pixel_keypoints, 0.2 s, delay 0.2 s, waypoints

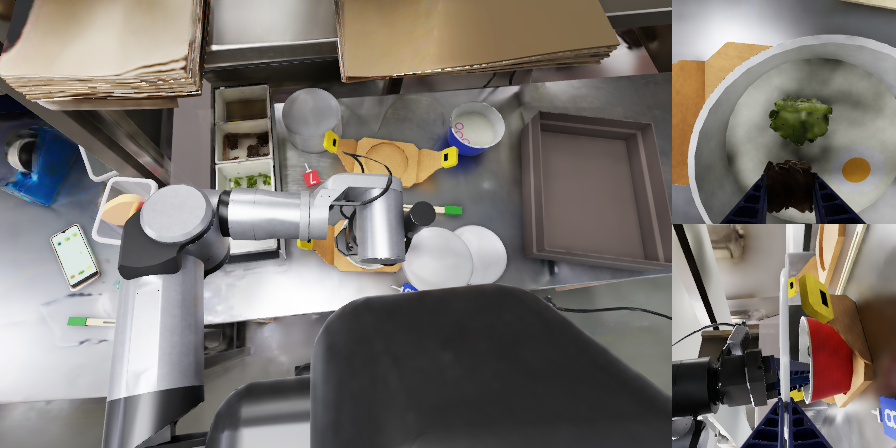R 257 136 656, -57 -77 29, 3 34 94, 4. L 61 54 739, -1 18 98, 99 -11 3, 29. Camera 819, 0 -30 -95

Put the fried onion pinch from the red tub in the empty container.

R670678500628600504625602495 L533525487536534488518537489
